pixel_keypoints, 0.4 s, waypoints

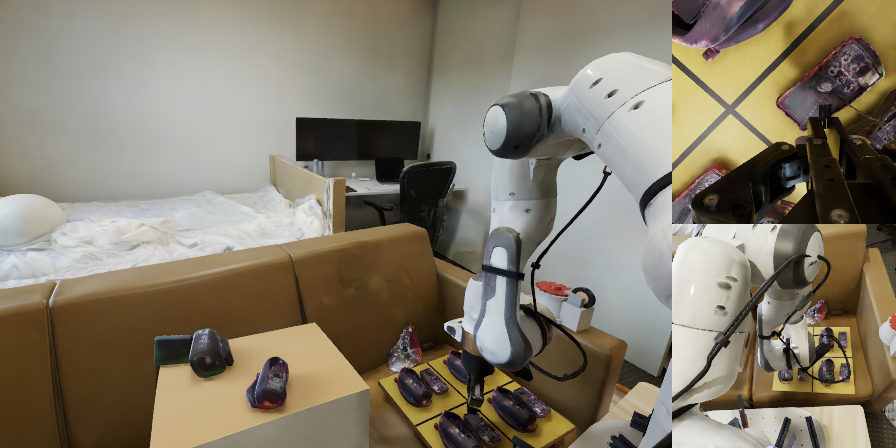R 333 447 798, 0 97 25, -33 24 -91, 7. Camera 776, 0 -96 -28

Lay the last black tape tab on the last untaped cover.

R637718515632774513632783522
